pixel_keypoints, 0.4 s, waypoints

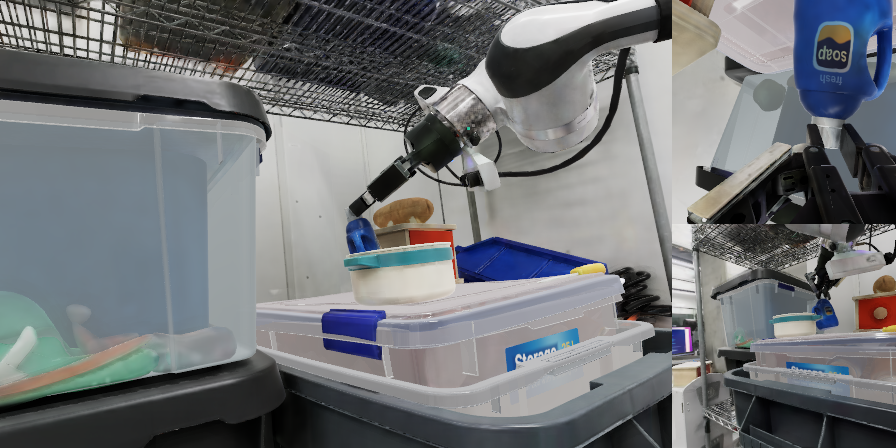R 35 -27 604, -76 63 17, -15 9 -98, 21. Camera 291, -9 -99 13

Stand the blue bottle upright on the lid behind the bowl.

R582419492512478477510478510
